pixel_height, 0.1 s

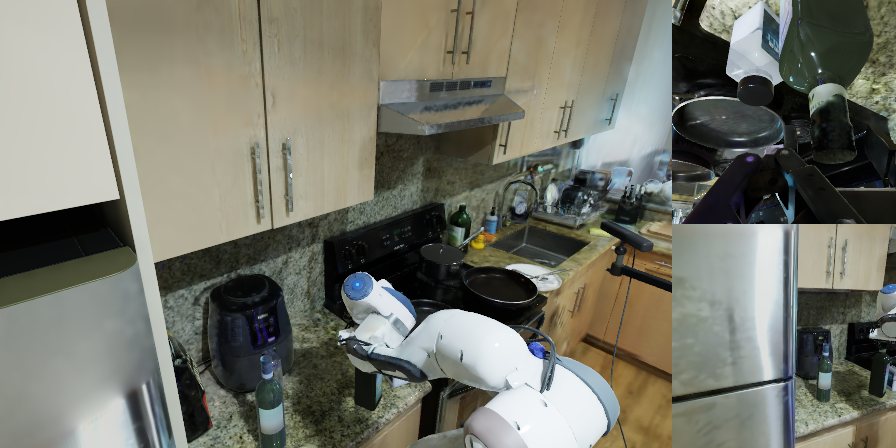R 105 721 963, 16 78 60, -97 0 26, 54. Camera 1019, 0 38 93, 100 0 0

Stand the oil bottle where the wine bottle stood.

R371328293500500500499
